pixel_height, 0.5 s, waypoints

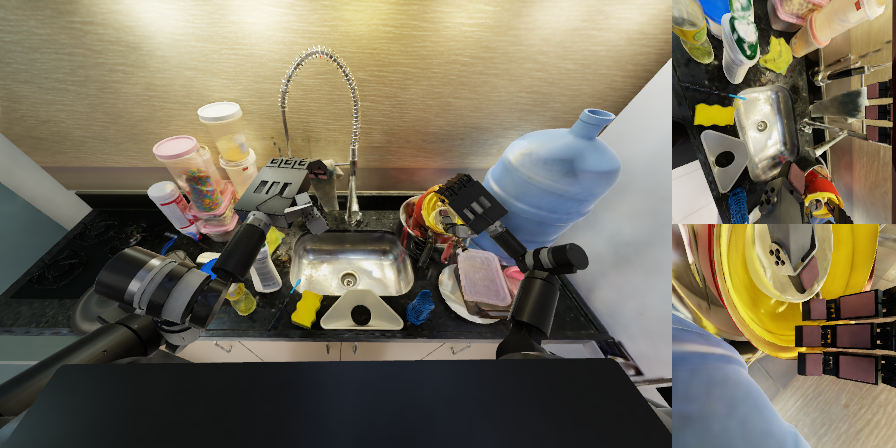R 386 546 587, -82 45 35, 10 -49 87, 13, tips -21 93 159, -30 107 137, -38 123 110, -36 142 86. L -55 394 386, 91 28 31, 40 -32 -86, 117, tips -33 -92 164, 54 -218 212, 49 -244 186, 46 -262 153. Base. Camera 724, 0 74 67, 100 0 0

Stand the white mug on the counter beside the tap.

R442204180500500499487t505500501i505498498m515476478r516476479 L314214330500500500500t499501500i500500500m500500500r500500500 B500500500
